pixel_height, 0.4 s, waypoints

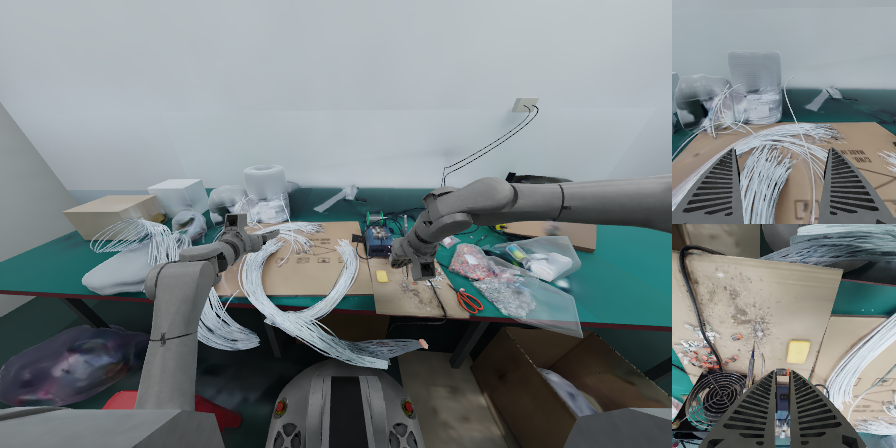R 211 461 504, -3 86 50, -100 0 -5, 16. L -293 393 618, 0 35 94, 100 0 0, 118. Base. Camera 573, 0 50 86, 100 1 0

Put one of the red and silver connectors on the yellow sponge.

R387266080499508500494 L262232180 B500500500
